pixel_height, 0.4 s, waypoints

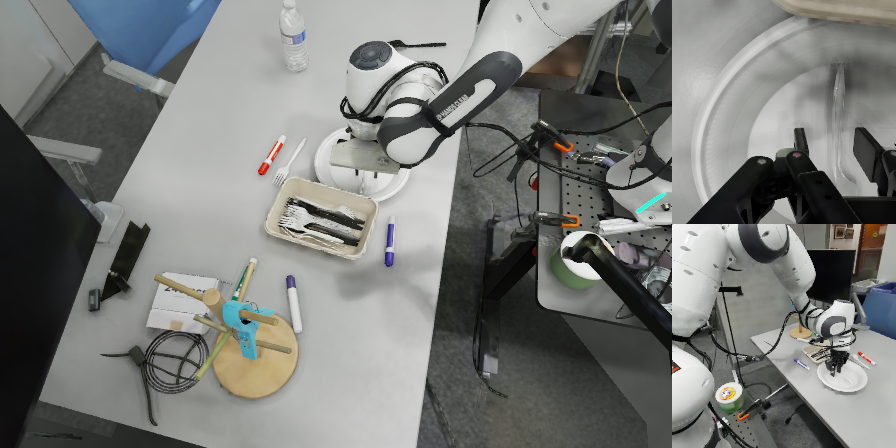R 65 869 594, 3 100 1, -98 3 21, 40. Camera 893, -1 89 47, 100 1 0

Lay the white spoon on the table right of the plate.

R365173018498498503501
